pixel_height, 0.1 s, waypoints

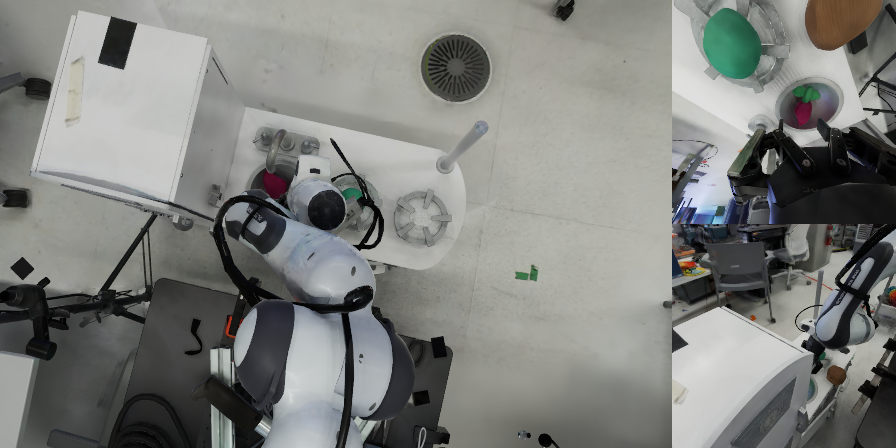R -91 1274 182, -23 94 24, -77 -2 -64, 61. Camera 1351, 0 100 8, 100 0 0

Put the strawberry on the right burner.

R287192048503503504501
